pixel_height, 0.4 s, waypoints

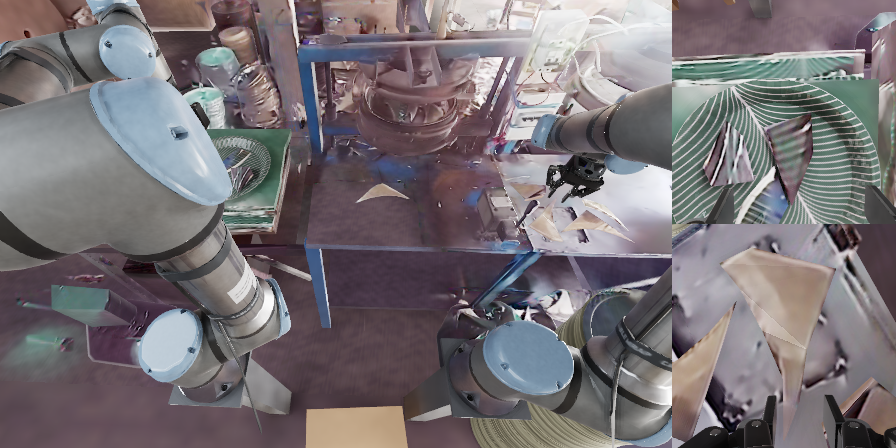R 663 723 611, 0 100 0, -82 0 57, 35. L -400 497 629, 1 100 0, -100 1 6, 87. Camera 760, -2 81 58, 100 3 0

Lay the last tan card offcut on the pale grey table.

R561189072501487500501 L188142263501500500501
